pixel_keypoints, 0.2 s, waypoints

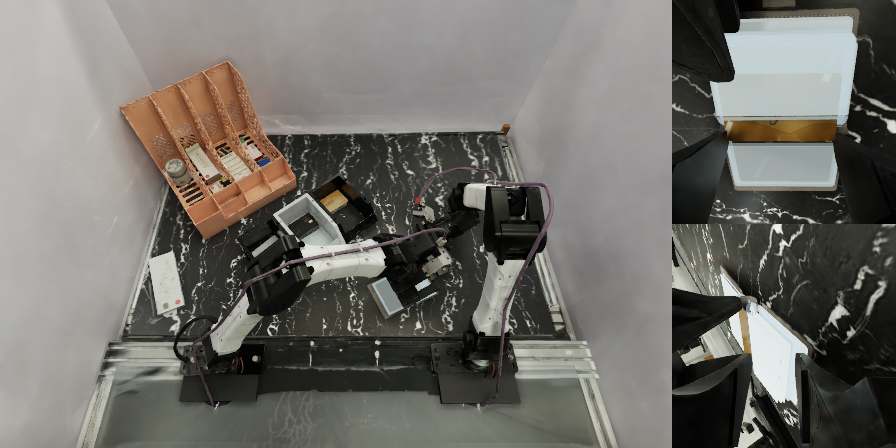R 226 107 1019, -74 54 40, 55 16 82, 36. L 176 163 982, 39 32 86, 41 78 -47, 84. Camera 962, -2 -51 -86

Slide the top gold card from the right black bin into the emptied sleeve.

R618526500577559496585561502 L557578502579614503561567499
